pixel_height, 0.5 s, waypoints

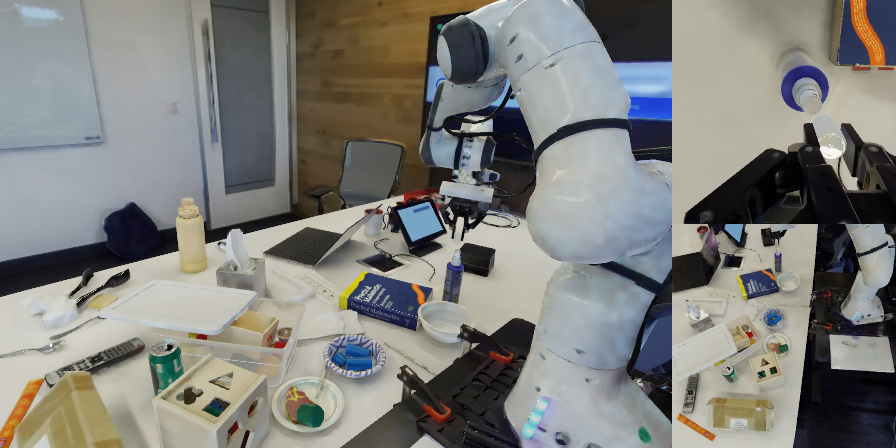R 377 421 1087, -2 100 3, -91 -3 42, 22. Camera 651, 1 34 94, 100 -3 0

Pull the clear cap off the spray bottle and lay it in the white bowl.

R460235236496500498478
